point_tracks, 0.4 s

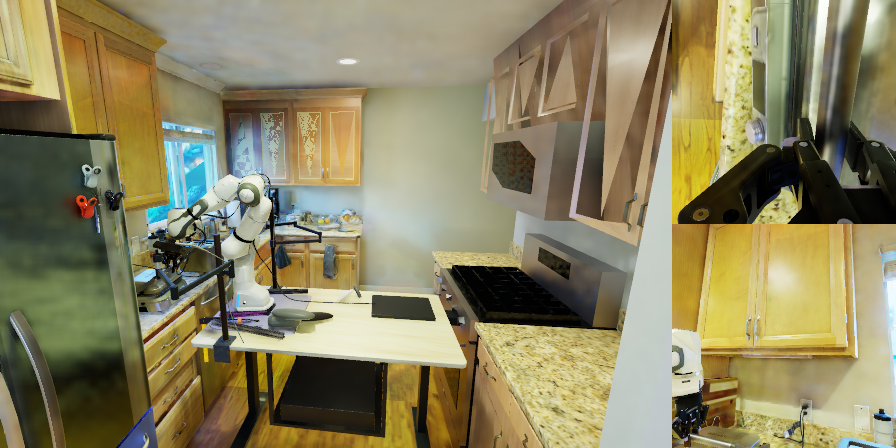R -886 247 1701, -22 95 20, -98 -21 -6, 21. Camera 772, 0 -98 -20
0: (173.3, 249.1, 1.677)
1: (174.4, 270.9, 1.702)
2: (166.8, 269.3, 1.700)

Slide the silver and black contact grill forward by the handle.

0: (173.7, 249.1, 1.677)
1: (173.2, 270.6, 1.702)
2: (168.8, 269.7, 1.700)
